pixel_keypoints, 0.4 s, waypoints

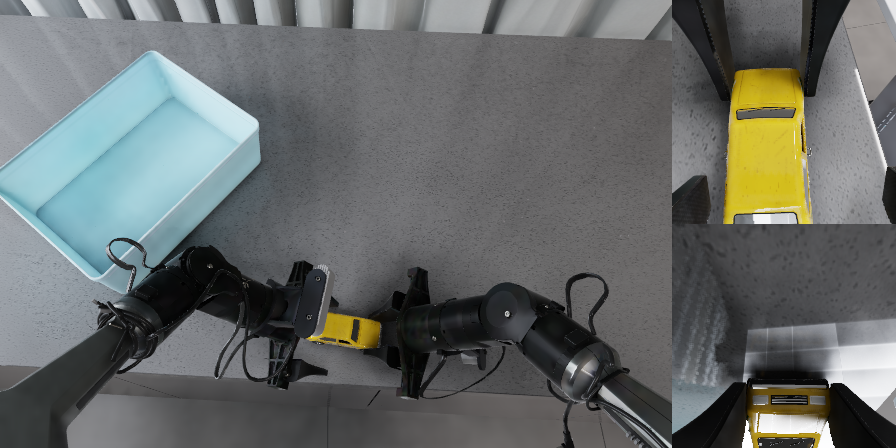R 55 153 661, -60 26 76, -15 89 -42, 42. L -17 152 654, 65 43 63, -16 88 -44, 88. Camera 686, 0 -42 -91

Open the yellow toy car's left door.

R607653501542637498537696502 L425648501484750501497627504
